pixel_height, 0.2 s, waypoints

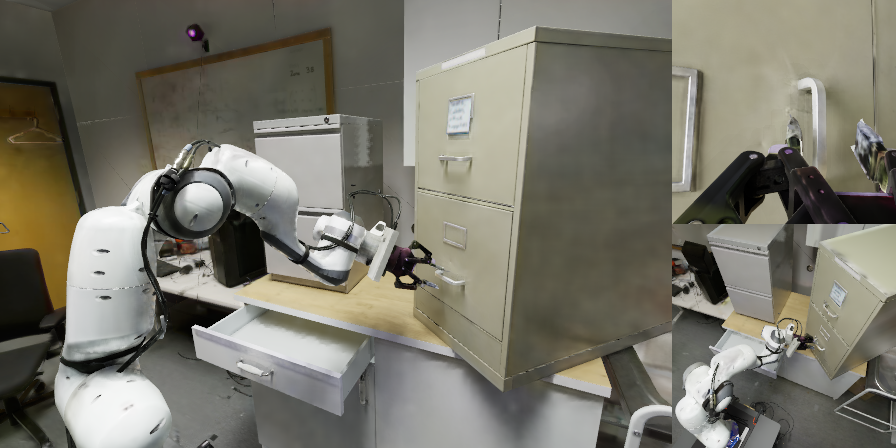R 264 363 808, 91 40 -14, -41 90 -14, 46. Camera 586, -1 24 97, 100 5 0

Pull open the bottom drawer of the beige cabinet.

R444279221501497498499
